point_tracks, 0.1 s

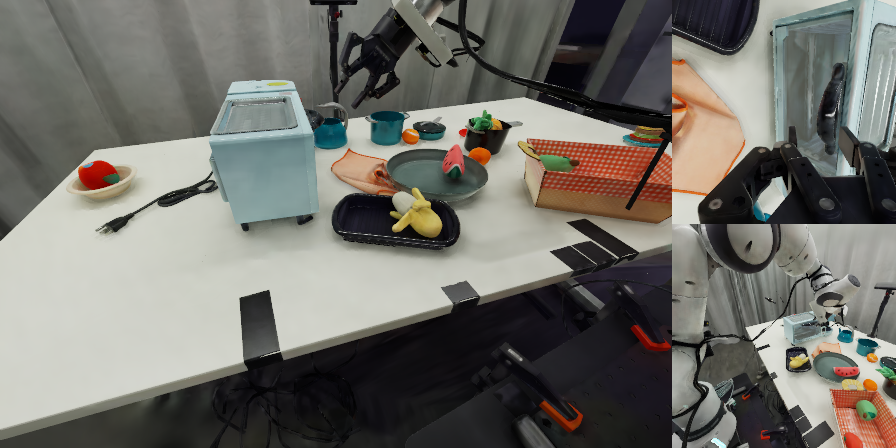R 25 -270 578, -62 68 39, -76 -40 -51, 45. Camera 375, -3 -78 -62
0: (387.5, 43.3, 0.530)
1: (358.9, 106.0, 0.594)
2: (336.2, 86.1, 0.561)

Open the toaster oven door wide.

0: (385.8, 38.7, 0.528)
1: (354.5, 101.0, 0.588)
2: (332.2, 78.3, 0.553)
